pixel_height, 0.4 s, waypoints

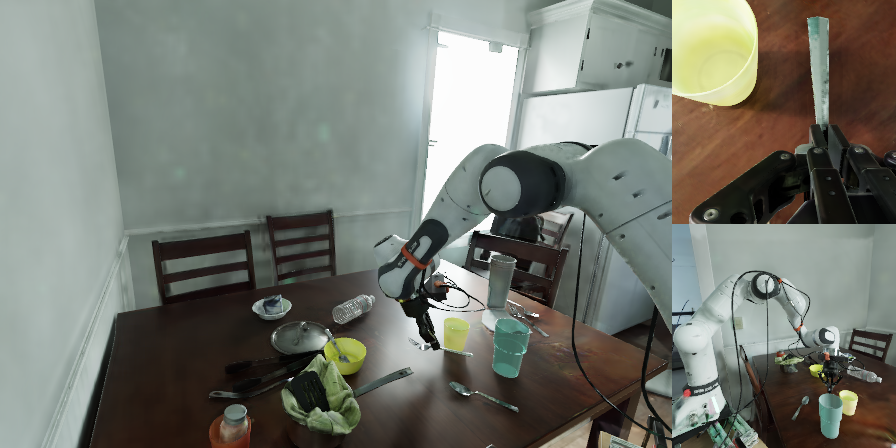R 306 568 873, 49 87 -10, -22 1 -98, 10. Camera 622, 1 24 97, 100 -3 0

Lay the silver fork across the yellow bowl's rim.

R376334094499456500490
